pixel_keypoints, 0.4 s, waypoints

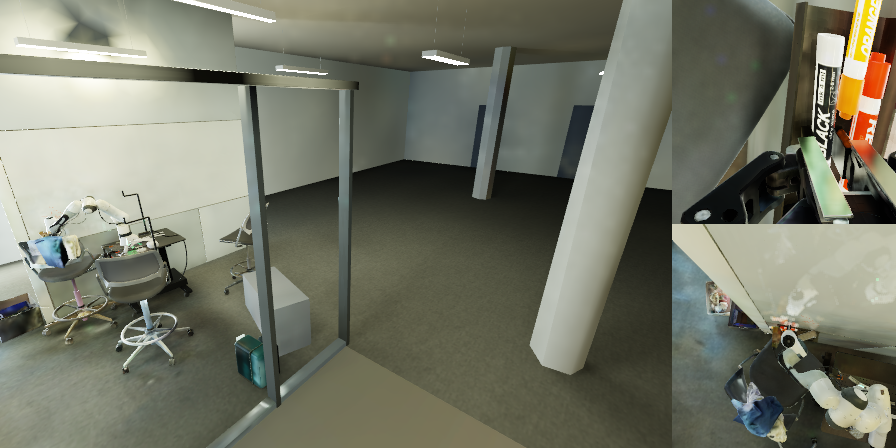R -3105 234 3597, -19 87 46, -81 -40 43, 15. Camera 1611, 0 -94 -35

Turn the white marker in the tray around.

R218514495221528496221528493
